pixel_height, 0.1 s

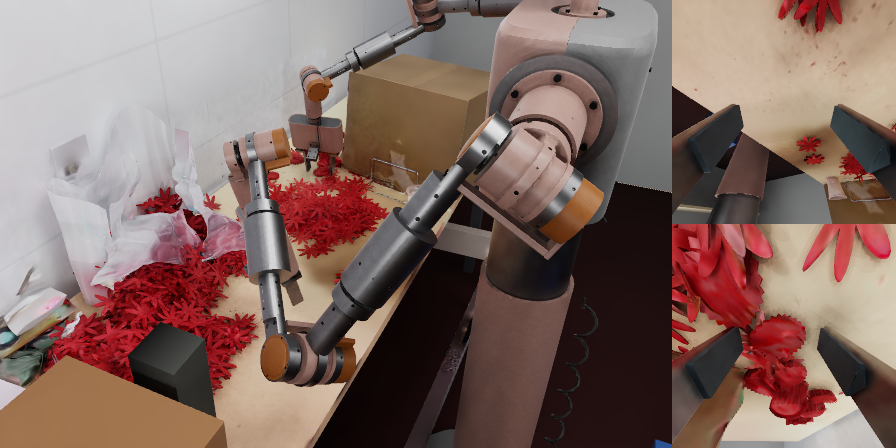R -43 751 1501, 8 98 19, -95 1 31, 65. L -91 677 868, 23 97 12, -49 1 87, 78. Camera 775, 0 53 85, 100 0 0

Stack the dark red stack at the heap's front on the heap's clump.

R320170016500500500498 L286285097500500500501
